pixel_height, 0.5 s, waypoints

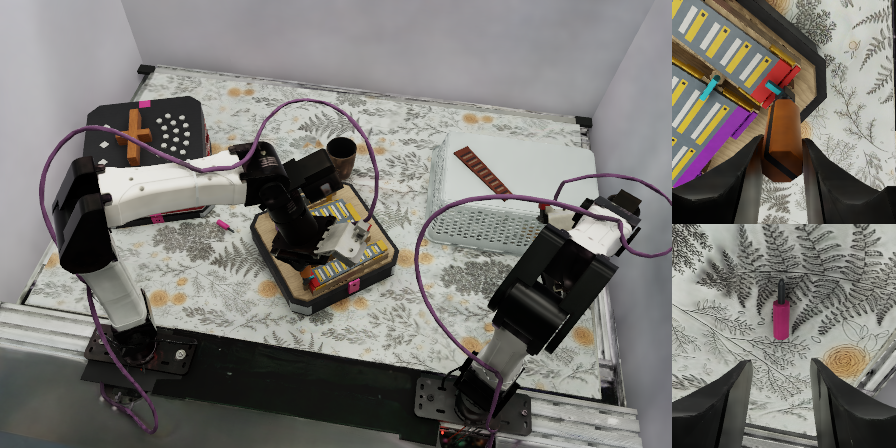R 419 918 479, -3 98 21, 99 0 15, 33. L -49 839 503, 35 93 -13, -38 1 -93, 20. Camera 988, 1 82 57, 100 -1 0

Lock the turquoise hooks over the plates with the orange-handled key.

R556296070500500500501 L297209210505503492480
